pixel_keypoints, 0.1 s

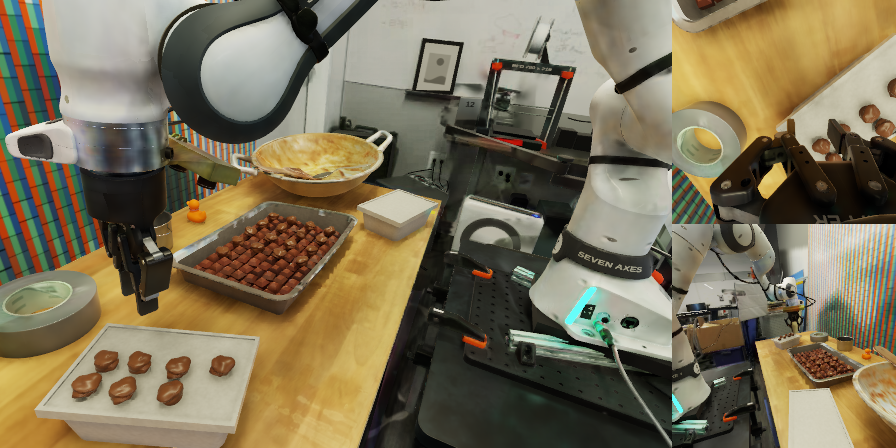R -238 86 447, -14 89 44, 73 39 -55, 38. Camera 417, 11 -89 -44

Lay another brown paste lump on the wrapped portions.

R252503393266629410279670397
